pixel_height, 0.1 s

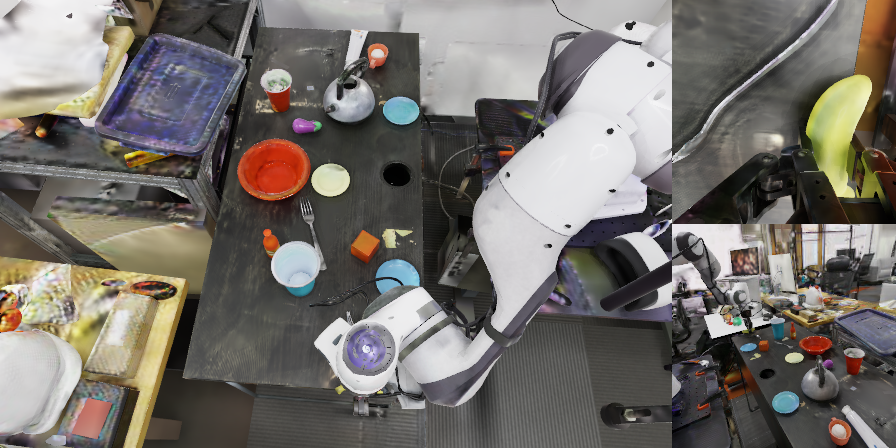R 38 926 107, 1 100 0, -2 0 -100, 26. Camera 943, -1 90 45, 100 1 0

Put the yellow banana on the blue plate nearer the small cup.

R363376050501500500474
